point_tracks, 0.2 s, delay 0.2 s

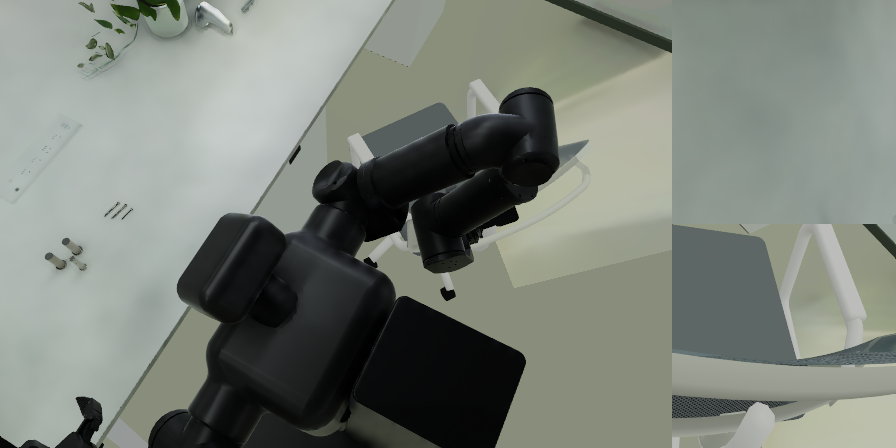R 302 -32 1265, 27 -26 93, 40 91 13, 81. L -573 398 1094, -57 -26 78, 68 -68 28, 108. Camera 1272, 0 -40 -92
0: (460.3, 223.4, 1.154)
1: (455.2, 191.0, 1.258)
2: (470.9, 229.6, 1.272)
10: (67.8, 452.3, 1.000)
11: (82.3, 393.8, 1.111)
12: (31.0, 442.4, 1.076)

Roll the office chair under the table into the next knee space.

0: (459.0, 223.0, 1.162)
1: (453.9, 190.8, 1.267)
2: (469.8, 229.1, 1.280)
